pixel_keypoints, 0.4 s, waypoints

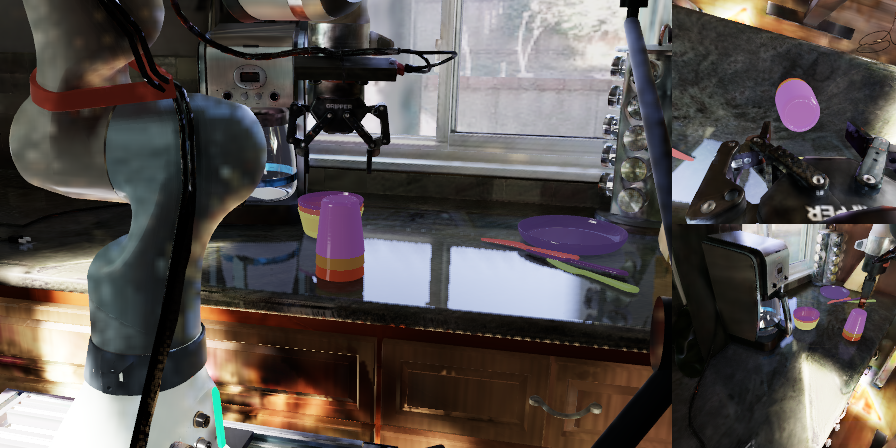R 3 -76 1080, -1 96 28, -100 -1 1, 88. Camera 391, 0 -96 -28

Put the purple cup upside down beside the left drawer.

R506379517542495516471494516
